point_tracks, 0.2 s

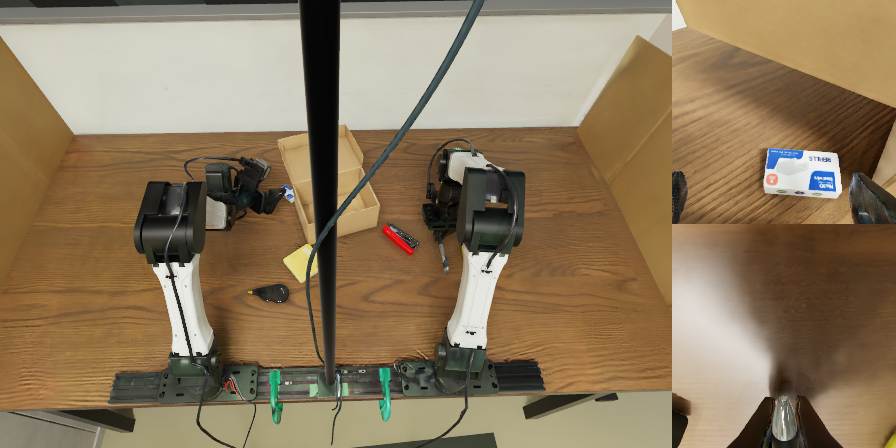R 268 33 1049, -1 69 73, 100 -2 3, 10. L -174 -105 1083, 57 -36 73, 78 51 -36, 77. Camera 907, 1 -55 -83
0: (448.0, 203.4, 0.962)
1: (432.4, 236.6, 1.049)
2: (443.9, 236.4, 1.050)
10: (238.2, 199.4, 0.995)
11: (284.8, 194.0, 1.065)
12: (258.8, 177.0, 1.100)

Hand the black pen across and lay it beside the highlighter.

0: (448.2, 206.7, 0.965)
1: (433.7, 240.2, 1.050)
2: (443.2, 240.1, 1.051)
10: (240.8, 200.6, 1.001)
11: (287.7, 196.4, 1.070)
12: (262.6, 178.0, 1.105)
